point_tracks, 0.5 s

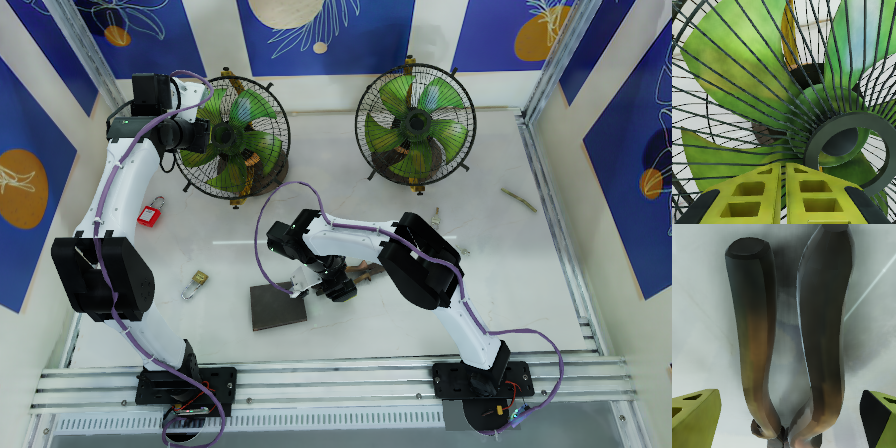R 14 123 1017, 33 38 86, -36 -80 49, 71. L -288 -196 941, 16 -22 96, 97 20 -12, 0. Camera 962, -2 -51 -86
0: (323.7, 261.4, 0.913)
1: (349.6, 294.0, 0.995)
2: (335.2, 260.7, 1.039)
10: (172.9, 133.7, 0.825)
11: (206.4, 133.4, 0.939)
12: (197.7, 131.8, 0.942)

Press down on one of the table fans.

0: (324.0, 263.1, 0.919)
1: (349.5, 295.2, 1.001)
2: (335.5, 261.3, 1.045)
10: (173.7, 136.4, 0.837)
11: (207.3, 137.2, 0.952)
12: (198.8, 135.6, 0.954)
